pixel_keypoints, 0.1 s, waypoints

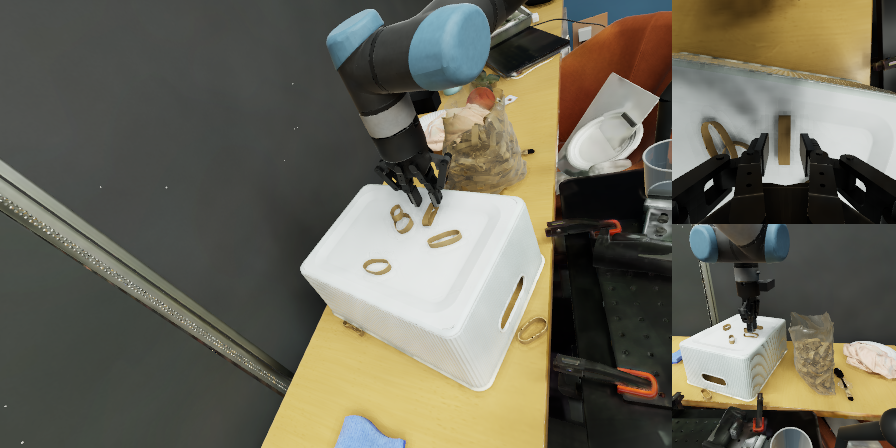R 159 -49 582, 48 67 58, 75 4 -66, 29. Camera 577, -48 -67 -57

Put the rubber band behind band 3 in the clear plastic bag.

R564390504575469505603470499
